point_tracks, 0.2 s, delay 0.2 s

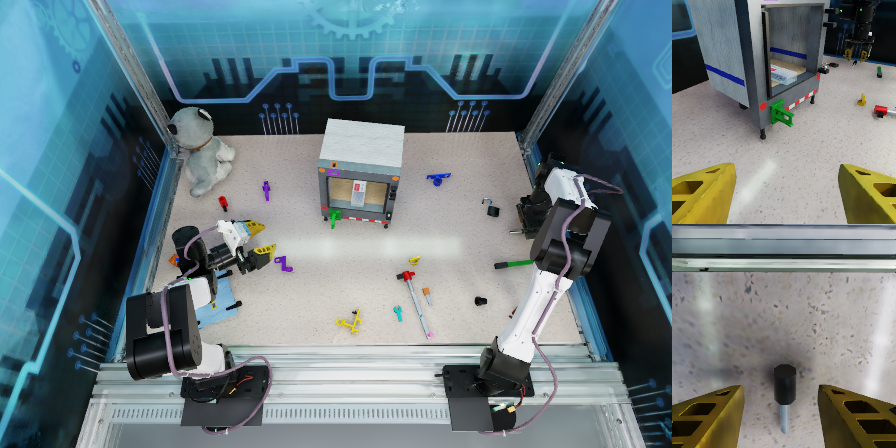R 535 10 1103, 13 51 85, 1 85 -52, 39. L -170 34 955, 84 -38 38, 53 72 -45, 58. Camera 984, -1 -51 -86
0: (539.3, 203.7, 1.001)
1: (523.1, 218.6, 1.119)
2: (528.8, 236.7, 1.088)
10: (219.3, 258.5, 0.909)
11: (273.7, 250.0, 0.937)
12: (259.3, 226.5, 0.972)

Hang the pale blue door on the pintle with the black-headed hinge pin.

0: (539.0, 206.3, 1.010)
1: (522.9, 220.7, 1.127)
2: (528.2, 238.6, 1.097)
10: (219.3, 258.5, 0.909)
11: (273.7, 250.1, 0.937)
12: (259.2, 226.4, 0.972)
